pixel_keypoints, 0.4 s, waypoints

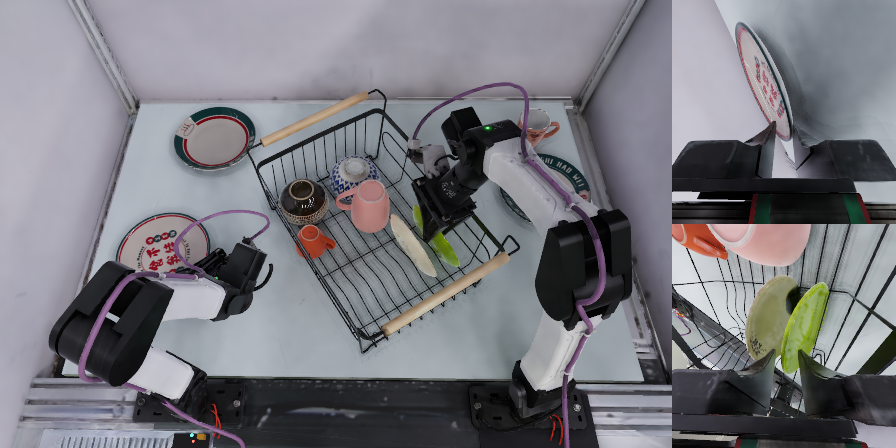R 187 13 953, -38 46 80, 80 -27 53, 34. L -311 112 1022, -59 -23 78, 39 76 52, 24. Camera 958, -2 -51 -86

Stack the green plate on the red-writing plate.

R634463493592510504600506485 L378635448359620453348591452
